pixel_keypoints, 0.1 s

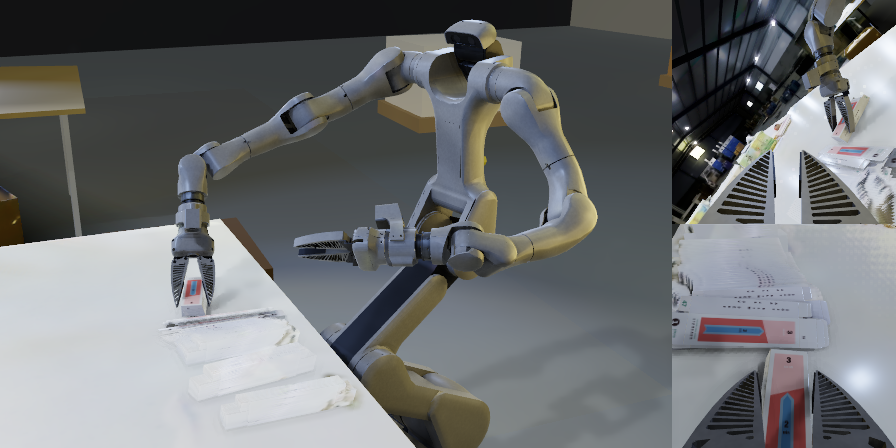R -336 179 1821, 7 93 -37, -98 1 -18, 67. L -68 50 1609, -97 2 24, 21 55 81, 29. Base. Camera 816, 0 -94 -34

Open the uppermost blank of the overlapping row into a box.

R358541500379611500339613499 L524534500471546502465525498 B500500500
